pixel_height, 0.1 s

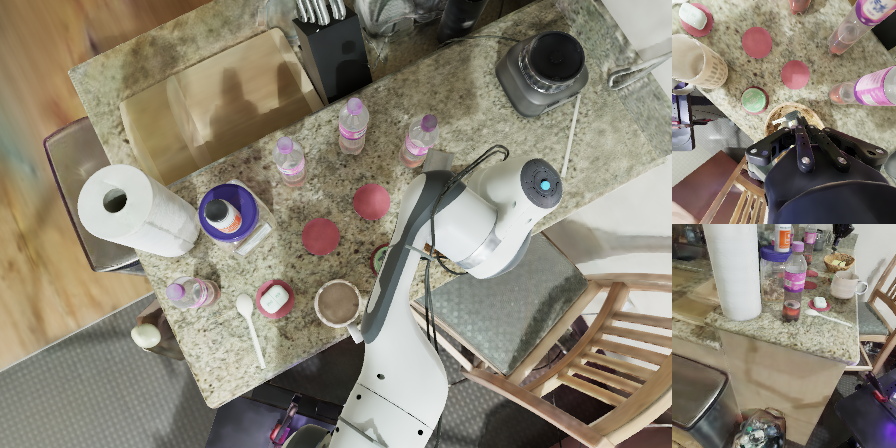R 194 937 187, -23 97 9, 30 -2 95, 3. Camera 1079, 0 99 16, 100 0 0

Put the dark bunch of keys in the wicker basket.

R446210129499528502497
